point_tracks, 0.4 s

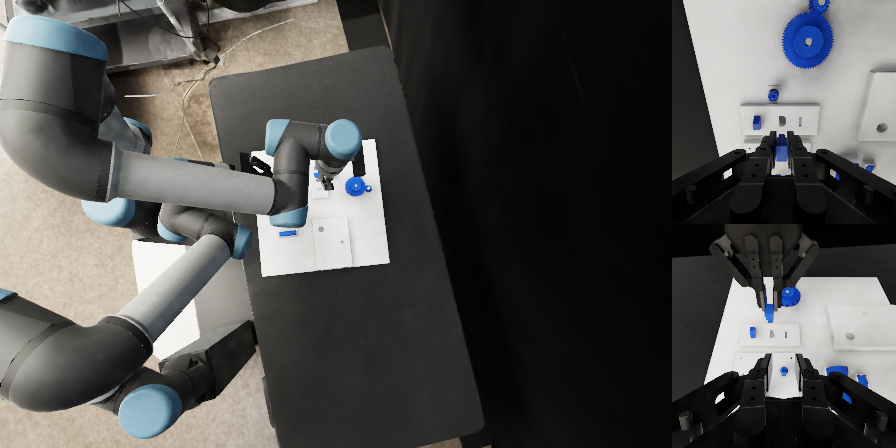R -158 -109 971, 71 -1 70, 10 99 -9, 24. L -37 -142 1003, -19 11 98, 10 99 -9, 11. Camera 1081, 0 -10 -100
0: (238.0, 180.4, 0.886)
1: (277.1, 175.8, 0.973)
2: (278.5, 191.8, 0.969)
10: (330.1, 161.5, 0.886)
11: (323.3, 179.0, 1.002)
12: (322.2, 168.1, 1.005)

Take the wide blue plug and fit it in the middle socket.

0: (236.6, 181.5, 0.886)
1: (275.8, 176.9, 0.973)
2: (277.2, 192.9, 0.969)
10: (330.2, 161.5, 0.886)
11: (323.1, 177.0, 1.002)
12: (322.4, 170.0, 1.004)
